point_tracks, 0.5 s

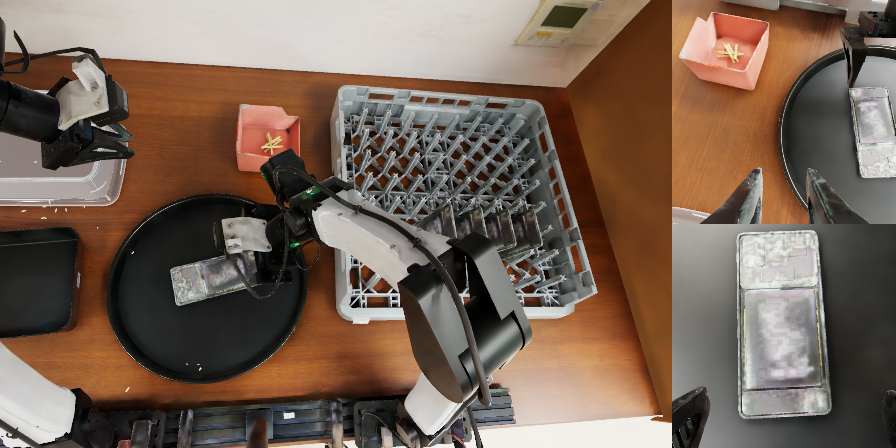R -153 56 708, -66 39 64, -24 -92 32, 92. L -303 -113 569, 52 13 85, 27 91 -31, 24. Camera 760, 15 -39 -91
0: (289.7, 229.4, 0.632)
1: (255.1, 286.1, 0.691)
2: (244.3, 226.5, 0.726)
10: (23.1, 113.2, 0.468)
11: (124.2, 157.6, 0.562)
12: (120.9, 131.0, 0.576)

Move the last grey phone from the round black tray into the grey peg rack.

0: (274.5, 240.2, 0.655)
1: (233.4, 297.7, 0.693)
2: (221.3, 239.1, 0.731)
10: (23.2, 113.1, 0.468)
11: (124.4, 157.8, 0.562)
12: (121.0, 130.6, 0.576)
